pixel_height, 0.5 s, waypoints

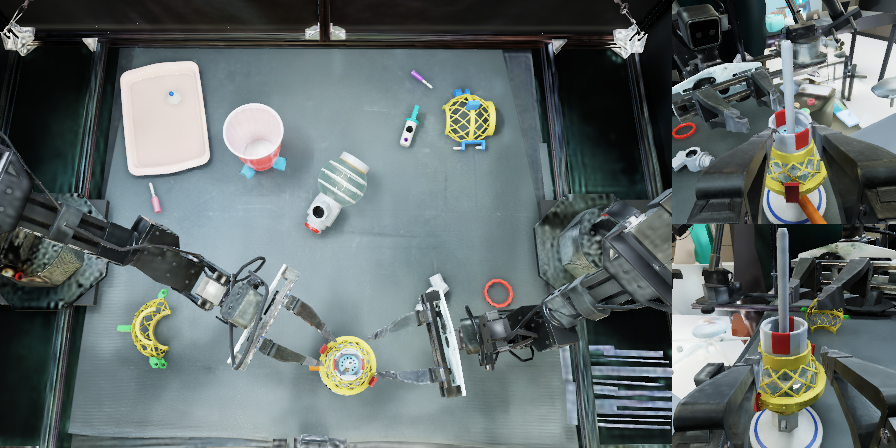R 68 799 28, -98 -8 -18, -18 -1 98, 43. L -13 770 34, 87 9 -49, -49 0 -87, 24. Camera 934, 1 96 27, 100 -1 0

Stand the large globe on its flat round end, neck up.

R378356134500500500500 L323350169500500499504
